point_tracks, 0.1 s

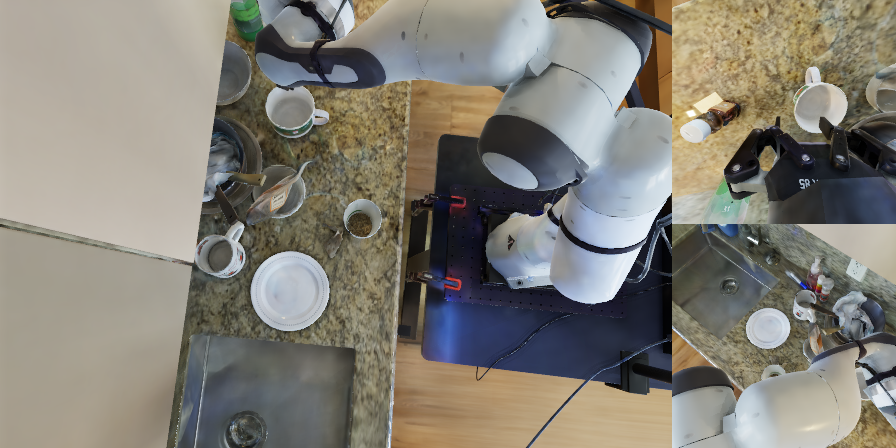R -92 -345 933, 0 16 99, -35 92 -15, 70. Camera 1181, 0 -16 -99
0: (289.9, 41.3, 0.814)
1: (302.8, 56.2, 0.940)
2: (288.5, 90.2, 0.926)

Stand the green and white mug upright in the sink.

0: (290.4, 44.7, 0.827)
1: (301.2, 63.7, 0.951)
2: (290.9, 87.9, 0.941)
